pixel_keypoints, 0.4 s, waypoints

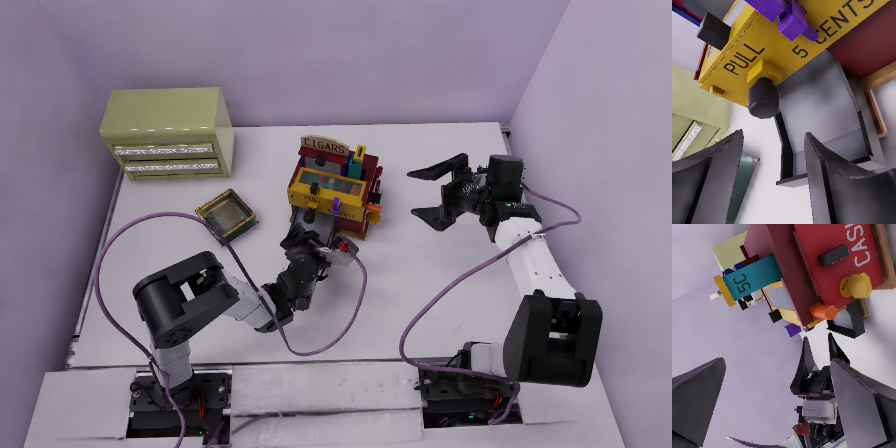R 174 -69 902, -62 -29 73, 19 85 50, 87. L -67 21 979, 21 -77 60, 63 58 52, 51. Camera 958, 1 -51 -86

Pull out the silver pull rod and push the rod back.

R628475494581419495584484496 L459573500480517495462496499
